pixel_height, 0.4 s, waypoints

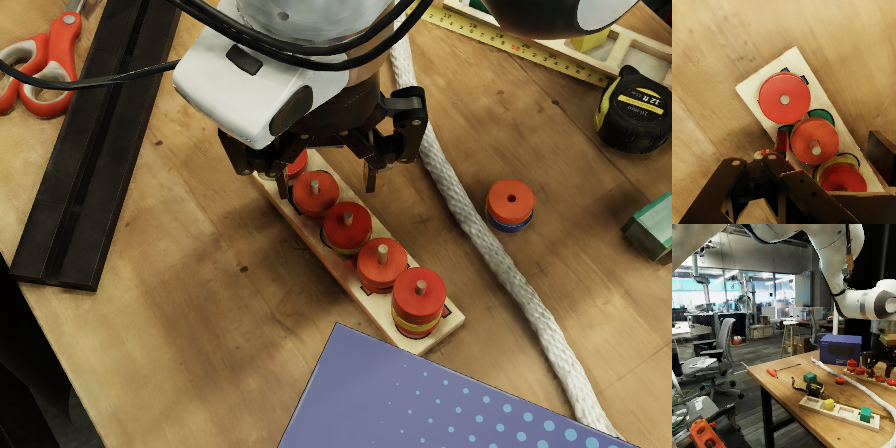R -6 539 324, 2 100 2, 100 -2 7, 57. Camera 571, 0 88 47, 100 0 0

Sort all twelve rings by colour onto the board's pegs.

R315188026498498502501
